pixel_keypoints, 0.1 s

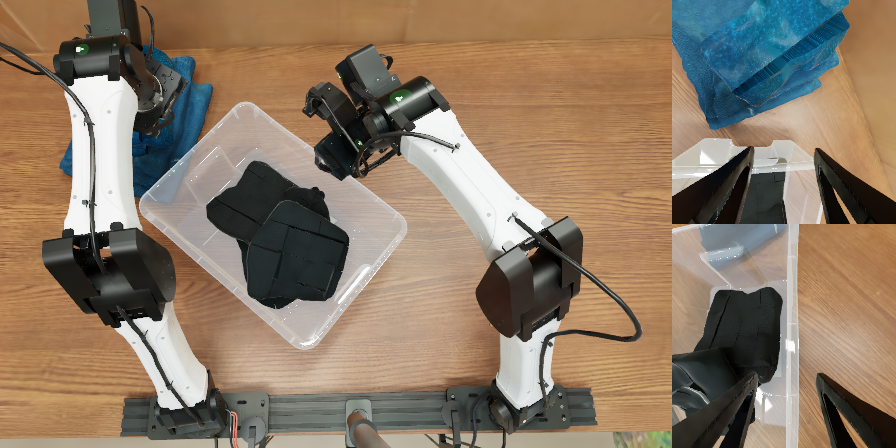R -8 -116 809, -44 14 89, 62 -66 42, 52. L -285 -195 805, -6 -4 100, 50 -87 0, 55. Camera 898, 0 -33 -94

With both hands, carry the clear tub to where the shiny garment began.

R531364500481417499510376501 L319335479347323483323387479
